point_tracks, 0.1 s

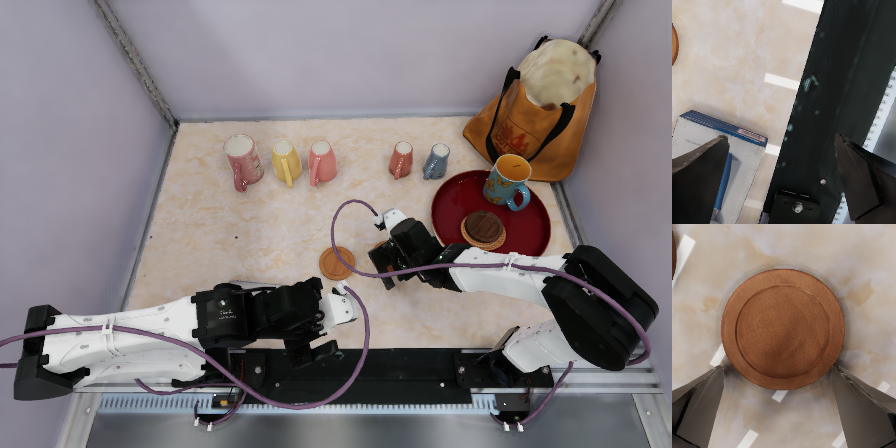R 147 99 896, -29 -5 95, 84 -49 23, 87. L -39 211 723, 61 24 76, 26 84 -47, 86. Camera 855, -4 -49 -87
0: (420.7, 273.3, 0.782)
1: (378.0, 275.5, 0.884)
2: (412.8, 253.4, 0.909)
10: (271.6, 328.9, 0.631)
11: (322.9, 357.1, 0.698)
12: (310.2, 304.7, 0.748)

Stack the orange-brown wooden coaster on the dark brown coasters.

0: (419.0, 270.6, 0.789)
1: (376.7, 273.5, 0.891)
2: (411.4, 251.5, 0.916)
10: (271.6, 328.9, 0.632)
11: (322.9, 357.3, 0.697)
12: (310.1, 304.5, 0.748)
